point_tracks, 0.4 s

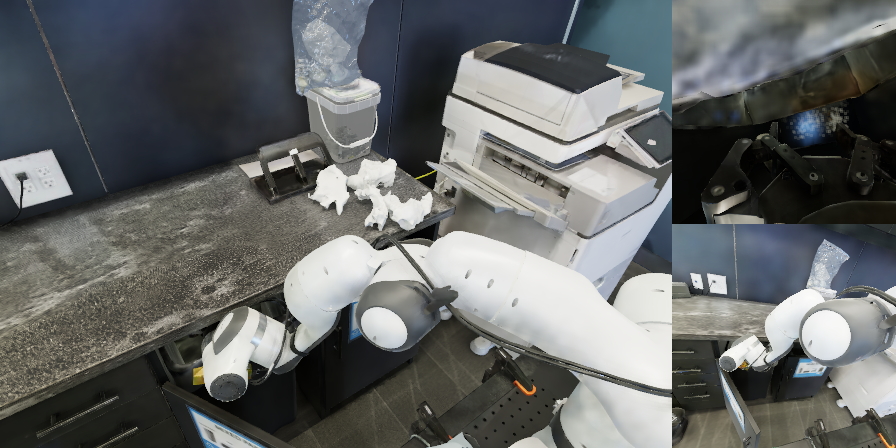R -325 247 1110, -34 -20 92, -94 -4 -35, 76. Camera 737, 1 -78 -62
0: (219.4, 334.8, 1.000)
1: (234.1, 314.3, 1.127)
2: (197.5, 315.8, 1.094)

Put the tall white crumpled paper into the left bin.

0: (218.5, 335.0, 0.998)
1: (233.1, 314.5, 1.125)
2: (196.4, 315.8, 1.091)
